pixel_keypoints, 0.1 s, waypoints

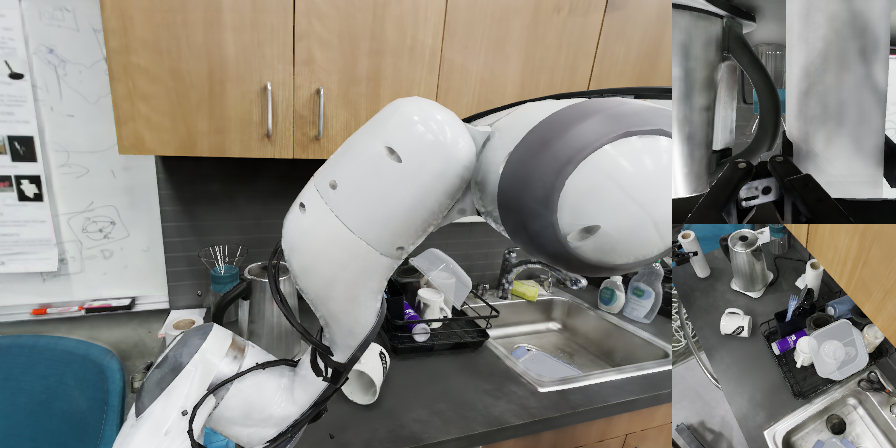R -279 245 608, -32 1 95, -95 5 -32, 60. Camera 549, 4 -97 -25

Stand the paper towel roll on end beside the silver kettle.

R344757503364707492341712513
